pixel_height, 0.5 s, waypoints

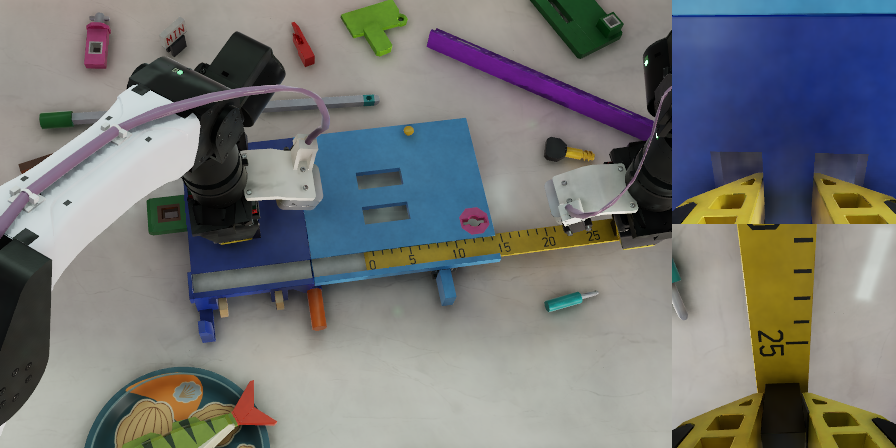R 341 804 364, 4 100 -1, -15 1 99, 17. L -77 817 372, 10 99 5, 15 4 -99, 21. Camera 859, 4 91 41, 100 -4 0

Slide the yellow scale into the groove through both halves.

R605227055501499505498 L234214041500500500479
